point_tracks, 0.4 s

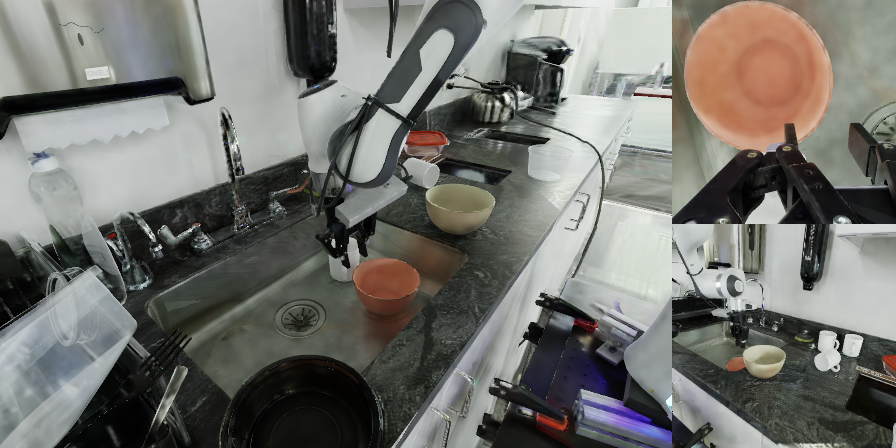R 39 68 749, 20 82 53, -79 46 -41, 42. Camera 570, -3 -87 -49
0: (344.1, 207.7, 0.685)
1: (365.9, 249.3, 0.762)
2: (343.1, 263.9, 0.736)

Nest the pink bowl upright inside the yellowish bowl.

0: (349.2, 213.0, 0.663)
1: (371.6, 253.3, 0.743)
2: (347.6, 268.8, 0.720)
